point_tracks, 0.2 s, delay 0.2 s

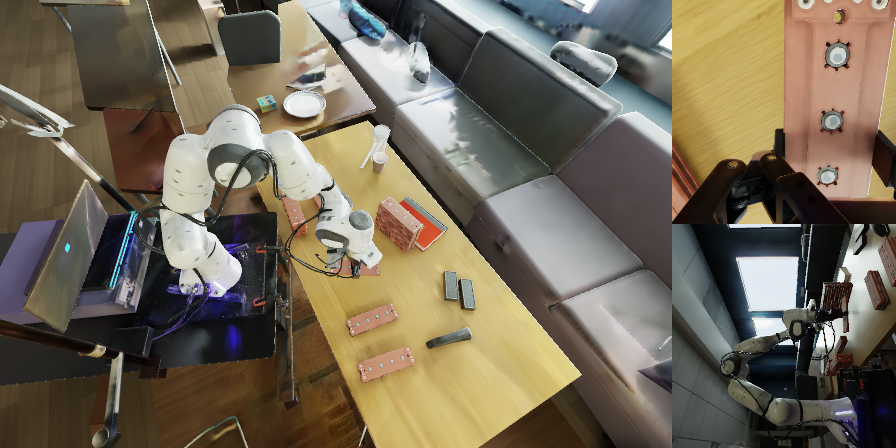R 74 170 1156, 0 53 85, 4 -85 53, 61. Camera 1173, 1 -54 -84
0: (356.7, 253.8, 1.055)
1: (354.8, 277.4, 1.135)
2: (355.0, 258.1, 1.178)

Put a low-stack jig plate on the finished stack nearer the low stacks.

0: (365.3, 272.7, 1.021)
1: (363.7, 290.4, 1.111)
2: (361.1, 280.5, 1.132)
